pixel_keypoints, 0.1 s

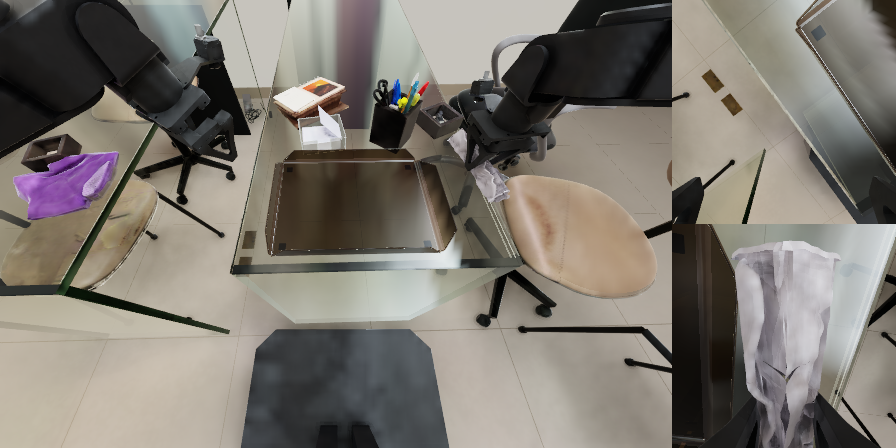R 268 -115 426, -1 49 87, 98 -15 9, 30. L -209 -136 372, 14 32 94, 82 50 -29, 99. Base. Camera 396, 0 -50 -86

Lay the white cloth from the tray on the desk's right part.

R686323513636414513645412506 L305276500398399502353359498
